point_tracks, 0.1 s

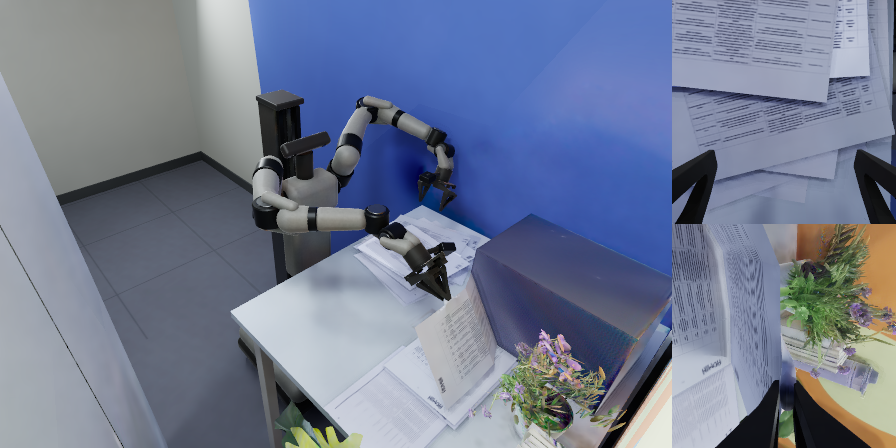R 256 170 1007, 56 81 -17, 39 -44 -81, 8. L 341 -74 1539, -31 91 27, -66 -42 62, 87. Base. Camera 933, 0 -83 -56
0: (415.2, 254.1, 1.028)
1: (441.8, 298.1, 1.019)
2: (448.9, 294.5, 0.996)
10: (443.8, 171.8, 1.506)
11: (419.3, 197.7, 1.572)
12: (443.3, 209.3, 1.505)
base: (0.000, 0.000, 0.000)

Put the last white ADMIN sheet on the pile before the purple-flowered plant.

0: (408.3, 249.9, 1.042)
1: (435.2, 292.8, 1.031)
2: (440.1, 290.2, 1.014)
10: (443.8, 171.9, 1.506)
11: (419.0, 197.6, 1.573)
12: (443.6, 209.5, 1.505)
